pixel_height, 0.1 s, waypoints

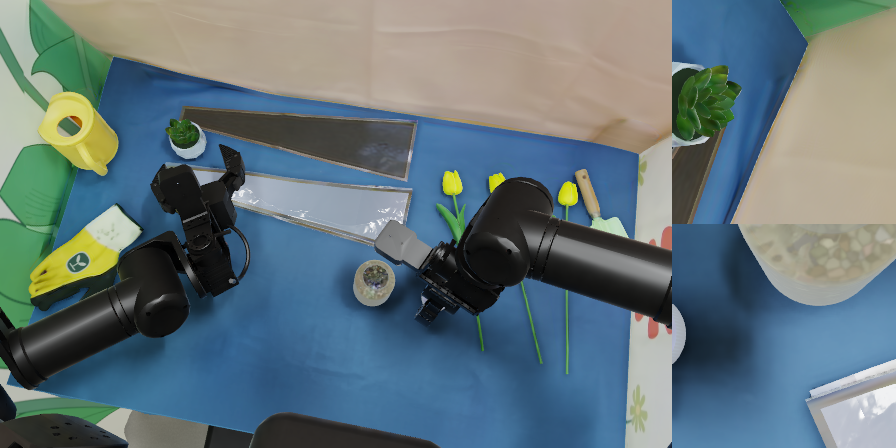R 170 998 154, 0 100 0, 57 0 82, 58. L -243 942 384, -30 52 80, 93 -1 36, 94. Camera 1011, 0 96 27, 100 0 0

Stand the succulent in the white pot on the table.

R436297013501501500501 L191159068500499500499
